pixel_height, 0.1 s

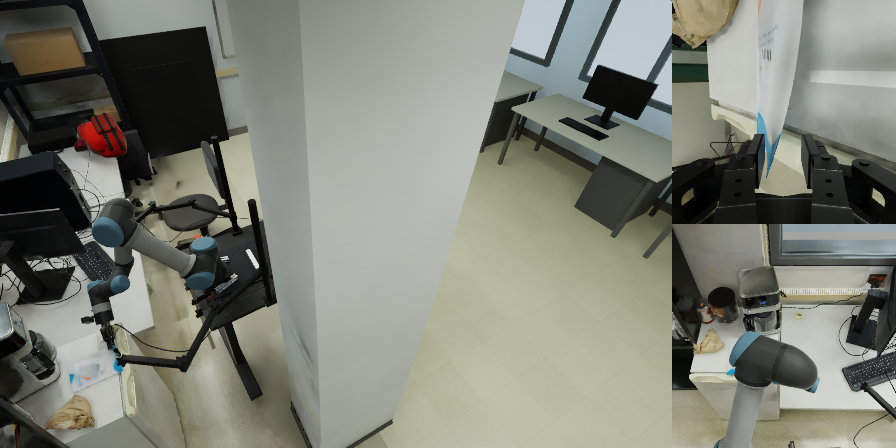R -1029 1557 891, 34 57 -74, -28 82 50, 27. Camera 1740, 0 67 74, 100 0 0

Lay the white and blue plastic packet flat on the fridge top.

R111345180500500500501
